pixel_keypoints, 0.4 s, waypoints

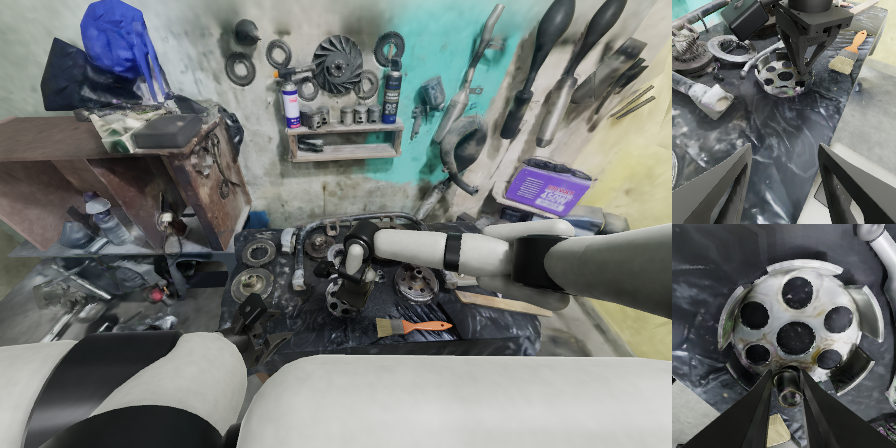R 48 203 661, -1 71 71, 46 -62 63, 23. L -122 225 568, 72 -2 69, 57 57 -58, 55. Base. Camera 634, 0 -71 -70

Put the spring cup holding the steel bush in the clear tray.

R524555450518606461523590455 L391677501454670500439631501 B500500500
